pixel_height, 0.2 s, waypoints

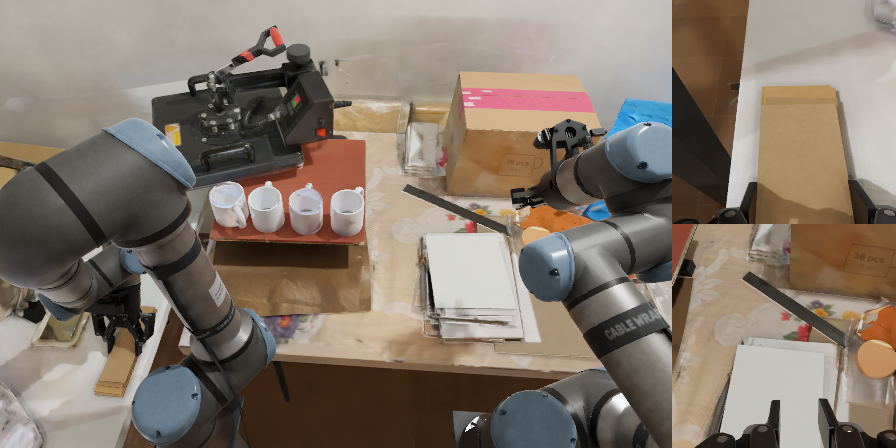R 365 619 552, -4 87 50, 99 -1 10, 29. L -502 978 406, -6 77 -64, -100 0 10, 64. Camera 968, 0 78 63, 100 0 0

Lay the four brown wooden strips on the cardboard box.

R527203348500500500501 L124349000500500500464
